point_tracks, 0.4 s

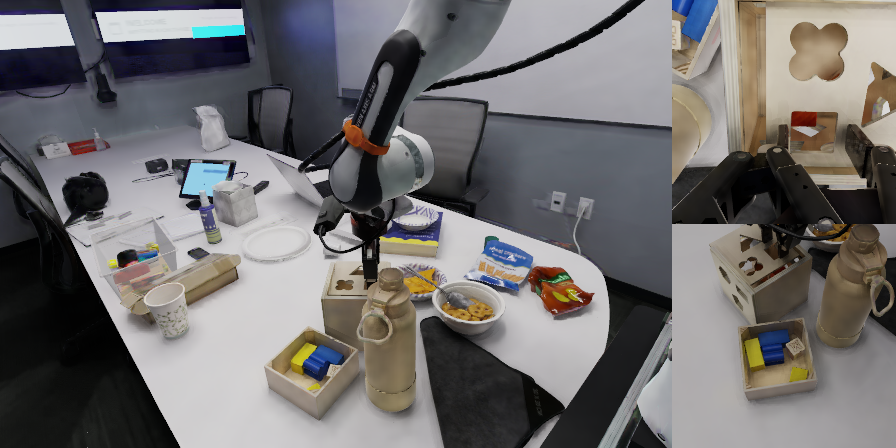R 77 117 800, 8 90 43, 12 -44 89, 45. Camera 607, -8 -90 -44
0: (369.8, 228.6, 0.748)
1: (371.4, 287.8, 0.771)
2: (372.5, 270.4, 0.829)

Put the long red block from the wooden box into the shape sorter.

0: (368.2, 200.3, 0.720)
1: (370.0, 268.4, 0.724)
2: (371.9, 241.5, 0.820)
